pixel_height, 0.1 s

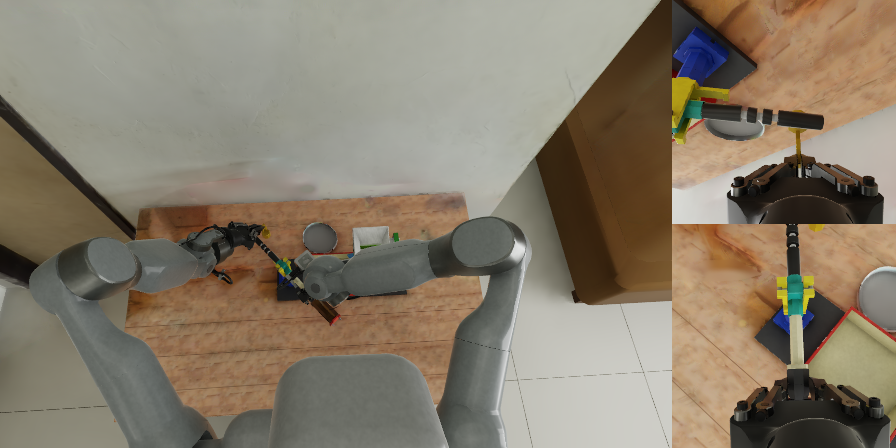R -74 1160 362, -20 96 19, 72 1 70, 25. L -213 1134 550, 42 69 58, -82 1 58, 5. Camera 1272, 0 90 44, 100 0 0

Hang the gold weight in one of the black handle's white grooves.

R308292112500500500475 L264228142500506501495
